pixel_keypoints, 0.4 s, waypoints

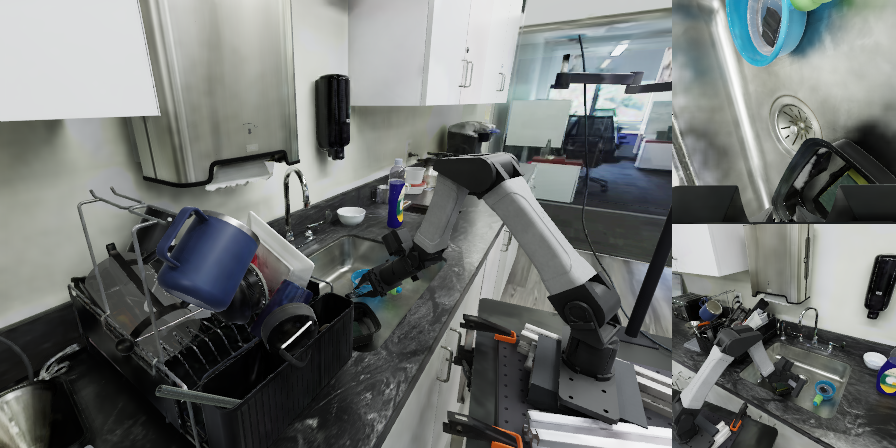R 63 193 924, -50 46 73, 43 87 -25, 18. Camera 620, -1 -94 -35

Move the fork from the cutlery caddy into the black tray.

R549590509520604505525618507
